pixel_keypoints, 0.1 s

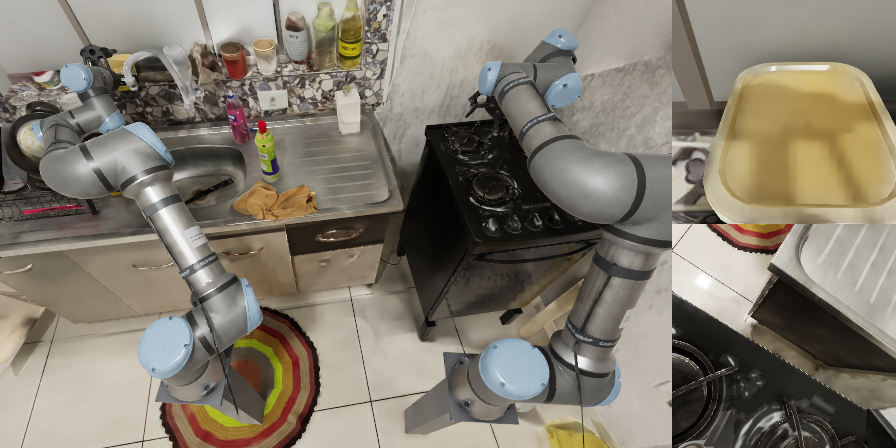R 434 -298 1125, -36 46 81, -61 -78 17, 88. L -758 -507 1293, -13 -33 93, 99 -12 9, 77. Camera 1159, 1 -56 -83

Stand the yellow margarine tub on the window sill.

R668314500 L274287503298288502281291504
